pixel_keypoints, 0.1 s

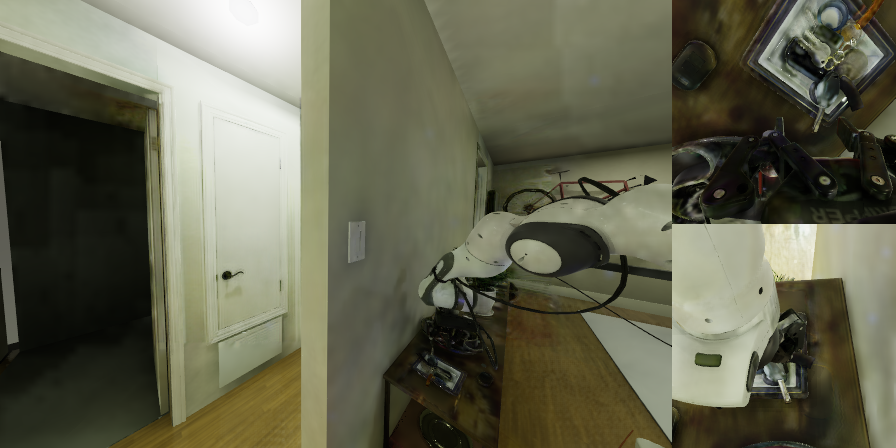R 446 515 802, -6 99 15, -98 -9 17, 62. Camera 643, 1 -100 -6

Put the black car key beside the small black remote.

R603638521610680508592675516
